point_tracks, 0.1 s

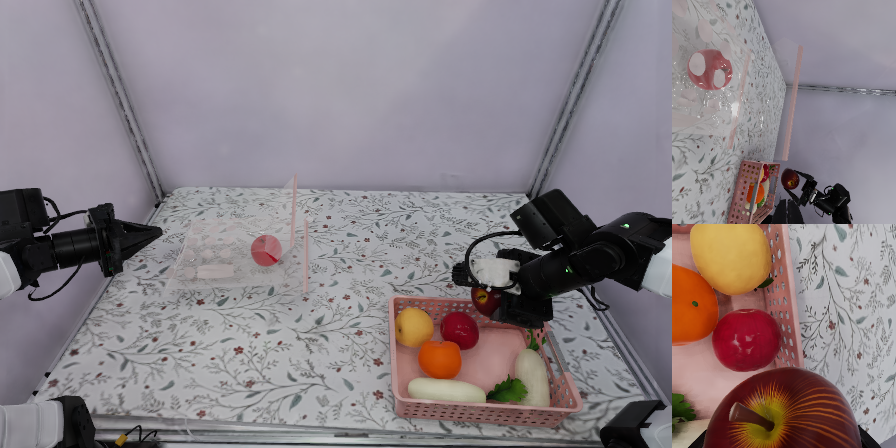R 278 126 634, -21 41 89, 19 -87 45, 72. L -323 15 653, 76 -20 61, 17 -85 -49, 0. Camera 668, -1 -76 -64
0: (546.8, 277.0, 0.527)
1: (497.4, 323.2, 0.613)
2: (496.8, 272.1, 0.654)
10: (73.5, 248.6, 0.580)
11: (154.2, 227.6, 0.648)
12: (155.0, 237.1, 0.658)

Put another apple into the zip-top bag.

0: (531.2, 258.0, 0.542)
1: (472.5, 301.3, 0.622)
2: (472.9, 255.7, 0.663)
